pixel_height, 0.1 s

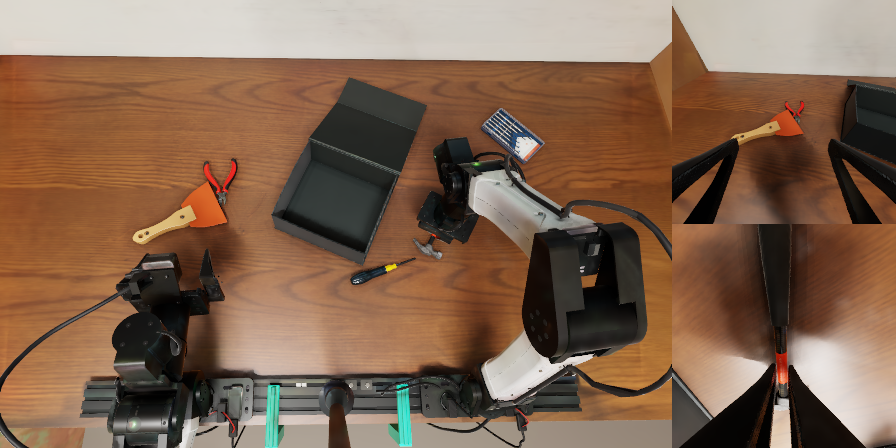R 236 774 254, 0 100 -1, 88 0 -48, 9. L -242 647 160, -9 32 94, 100 3 8, 90. Camera 790, 3 94 33, 100 -3 0

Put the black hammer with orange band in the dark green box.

R439228035500500500491 L178258143
